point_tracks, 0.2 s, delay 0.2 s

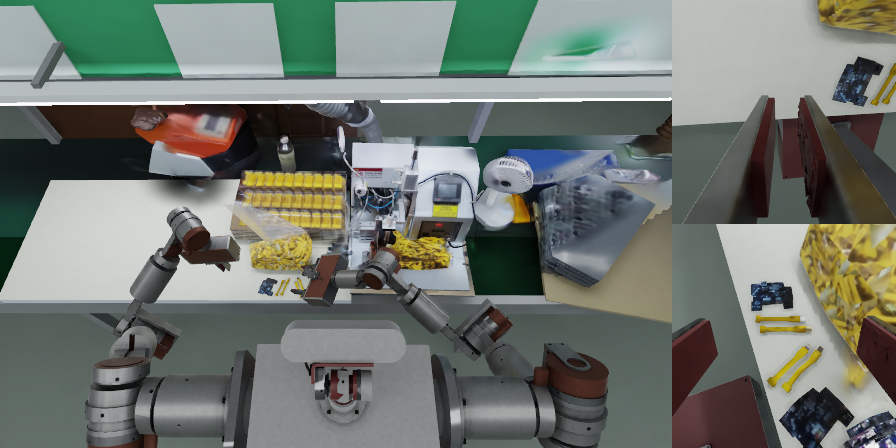R -111 175 1281, -71 10 70, 35 -81 47, 77. L -348 135 1287, 16 50 85, 99 -8 -14, 11. Camera 1302, -2 -51 -86
0: (327.3, 279.5, 1.197)
1: (294.6, 293.6, 1.258)
2: (306.6, 266.4, 1.304)
10: (209.3, 249.7, 1.185)
11: (230.0, 266.5, 1.285)
12: (220.7, 267.1, 1.289)

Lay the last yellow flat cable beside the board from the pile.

done
